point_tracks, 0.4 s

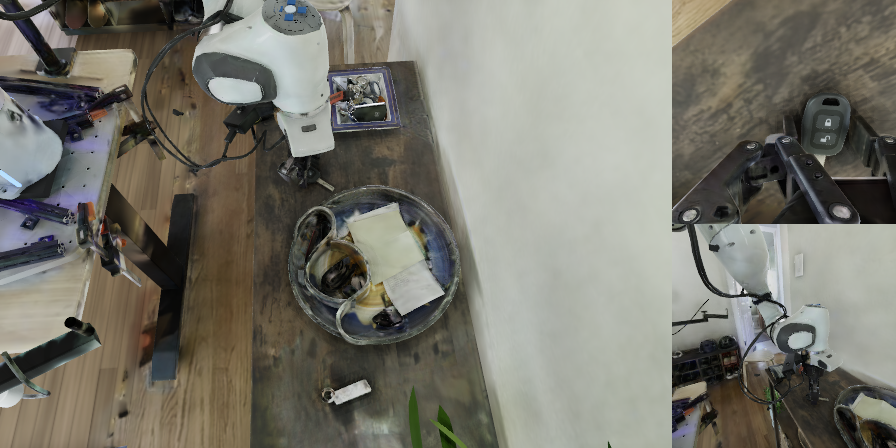R -53 -98 822, 0 45 89, 52 -76 39, 44. Camera 700, 0 -45 -89
0: (304.1, 132.5, 0.715)
1: (299.1, 185.2, 0.809)
2: (317.3, 161.0, 0.834)

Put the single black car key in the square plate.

0: (303.9, 132.5, 0.715)
1: (299.3, 184.3, 0.810)
2: (316.3, 161.7, 0.833)
